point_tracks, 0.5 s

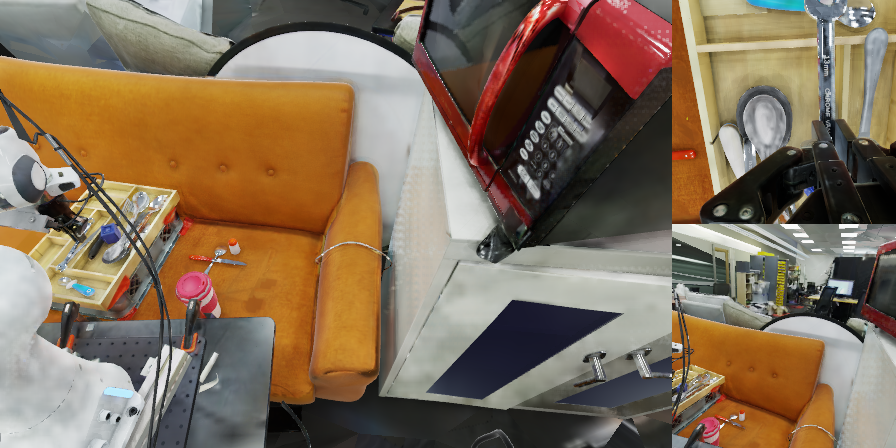R -720 36 982, -2 65 76, -99 -14 9, 11. Camera 1092, 0 -61 -80
0: (53.2, 207.2, 0.891)
1: (83.6, 237.5, 0.981)
2: (73.4, 236.0, 0.984)

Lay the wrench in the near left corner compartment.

0: (8.8, 215.9, 0.906)
1: (41.8, 244.3, 0.997)
2: (35.5, 243.1, 0.999)
